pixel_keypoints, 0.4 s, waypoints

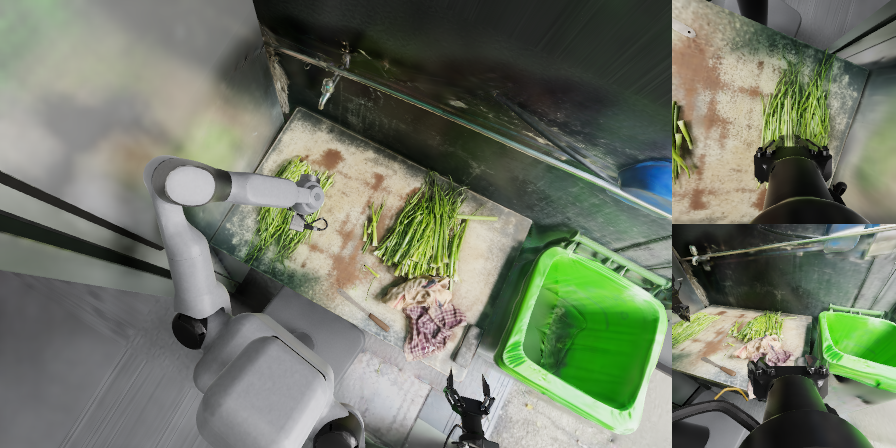R 370 420 1031, 18 -64 75, 97 22 -5, 88. L -132 -45 1285, -17 10 98, -96 -26 -14, 19. Camera 1308, 0 -24 -97

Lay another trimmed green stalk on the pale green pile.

L458468512452474511459477510
